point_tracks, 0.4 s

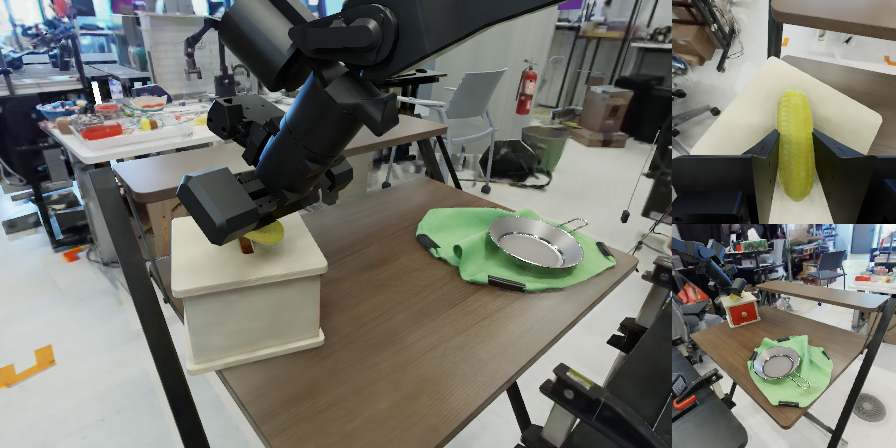R -93 -1 436, -53 53 66, 59 -33 74, 22. Camera 335, 3 -89 -46
0: (302.8, 150.4, 0.357)
1: (235.3, 229.4, 0.421)
2: (264.1, 216.7, 0.452)

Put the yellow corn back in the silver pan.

0: (342.2, 81.9, 0.341)
1: (267.6, 173.4, 0.407)
2: (290.9, 165.6, 0.434)
